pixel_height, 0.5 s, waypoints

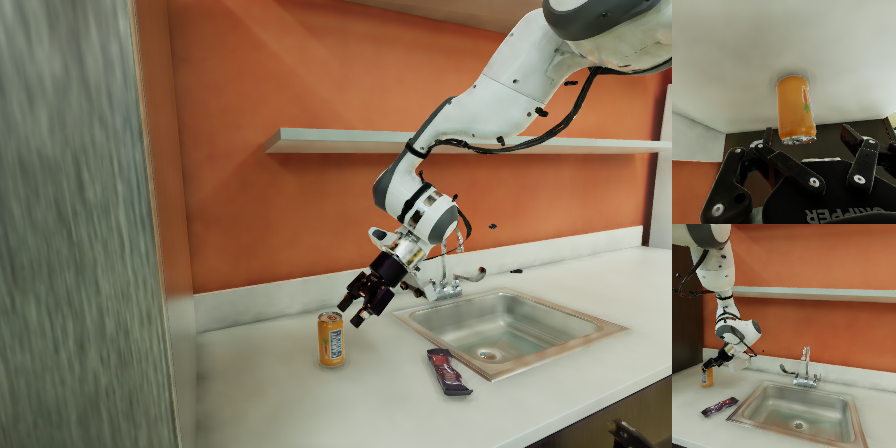R 11 300 675, -70 68 -22, 28 -3 -96, 84. Camera 398, 0 14 99, 100 3 0

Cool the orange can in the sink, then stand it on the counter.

R334330071503501501499
